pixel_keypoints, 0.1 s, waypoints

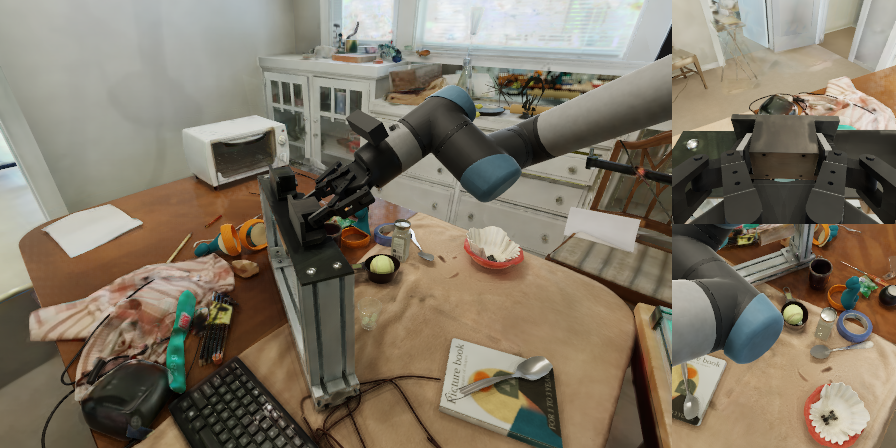R -38 -24 570, -81 59 1, -33 -48 82, 51. Camera 579, -2 -86 -51

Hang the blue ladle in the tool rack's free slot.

R529419501474489532469477475
